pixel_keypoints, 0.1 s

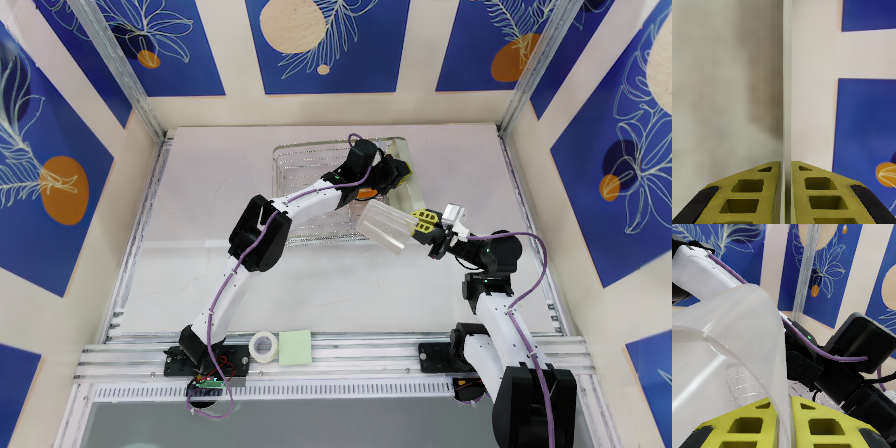R 158 -10 783, -88 -45 14, 47 -84 28, 4. L 198 -140 1013, 88 -15 45, 32 -51 -80, 3. Camera 944, -1 -50 -86

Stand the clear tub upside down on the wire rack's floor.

R627530499573497500577487498 L536430500573421503571427497
